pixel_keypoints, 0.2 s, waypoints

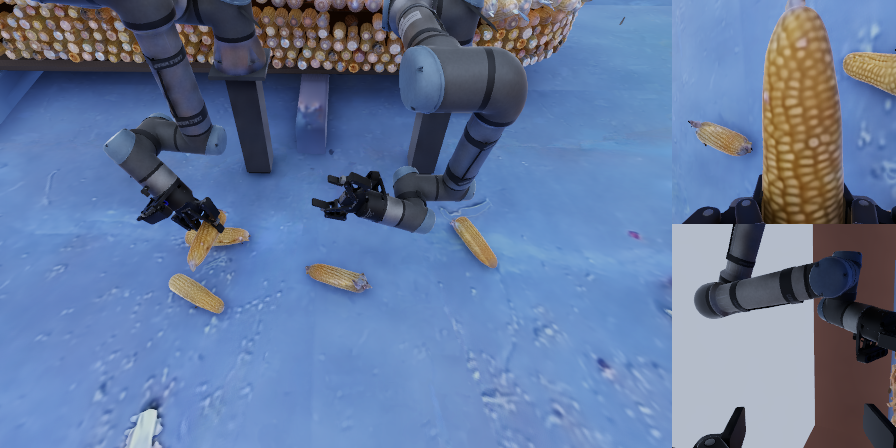R -40 -81 922, -89 -24 -38, -45 56 70, 88. L -329 20 1041, 54 66 51, -81 27 52, 51. Camera 1047, 1 -61 -79

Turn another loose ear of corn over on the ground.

R527469500 L373444447410488433418480450
